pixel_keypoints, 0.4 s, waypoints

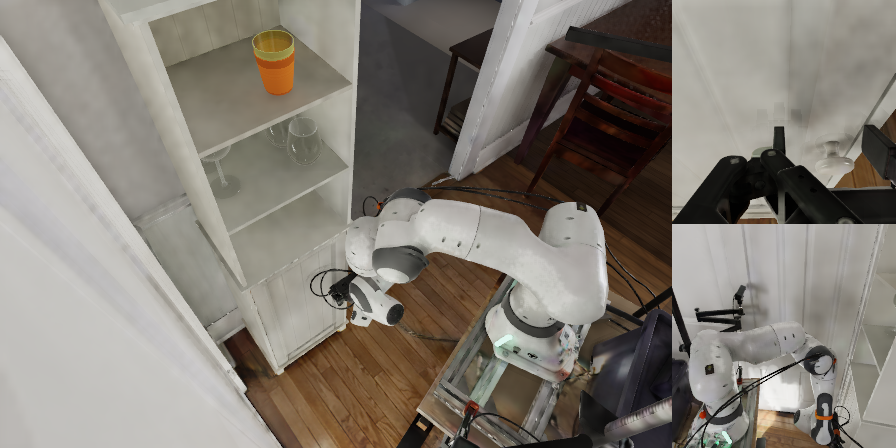R 18 229 1518, -47 -11 88, 80 -48 37, 59. Camera 1385, 0 -59 -81

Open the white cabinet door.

R524609517504601522512593511
